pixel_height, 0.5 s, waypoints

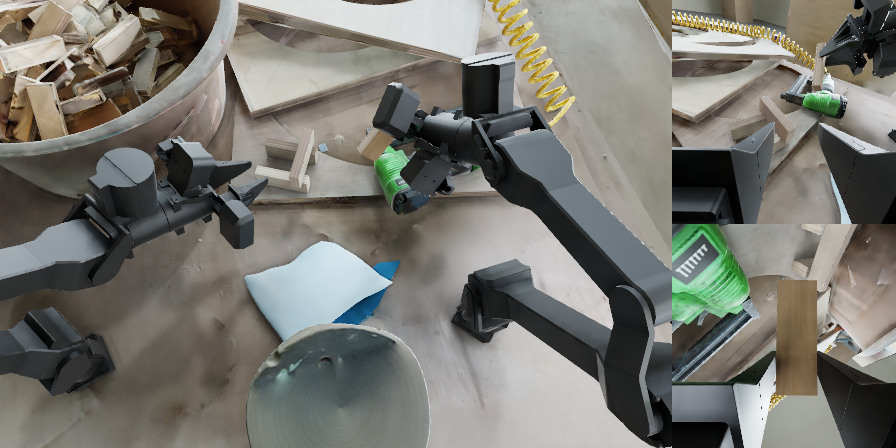R 107 550 401, -51 61 61, -77 -64 -1, 30. L -113 562 315, 74 32 59, 65 -17 -74, 39. Camera 715, 2 92 39, 100 -2 0

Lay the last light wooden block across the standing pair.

R320135164512468516489 L252175154500500500499
